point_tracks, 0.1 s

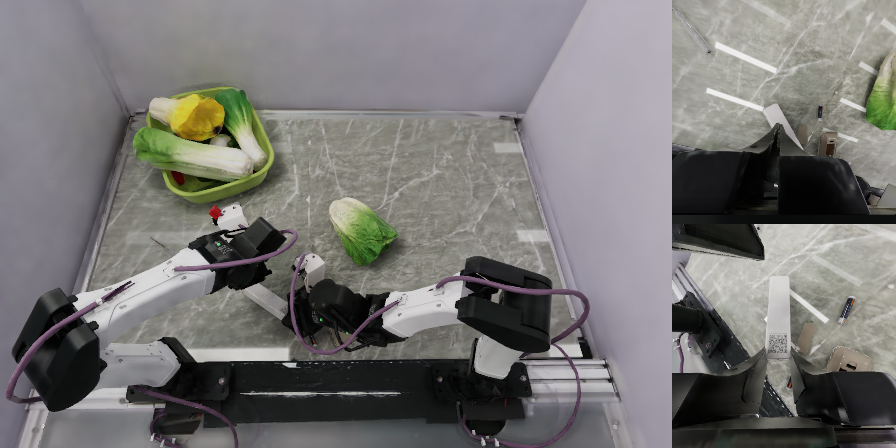R -95 192 945, -75 -8 66, 64 -37 68, 35. L -180 100 939, -15 -4 99, 92 -37 12, 3. Camera 969, 3 -51 -86
0: (333.2, 327.1, 0.866)
1: (282.0, 320.8, 0.927)
2: (300.1, 307.8, 0.964)
10: (248.2, 281.2, 0.821)
11: (255.8, 269.5, 0.941)
12: (245.7, 273.6, 0.938)

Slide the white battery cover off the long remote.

0: (327.5, 340.9, 0.877)
1: (277.8, 326.3, 0.936)
2: (291.1, 312.3, 0.960)
10: (251.1, 285.8, 0.828)
11: (248.4, 279.2, 0.945)
12: (239.5, 285.5, 0.938)
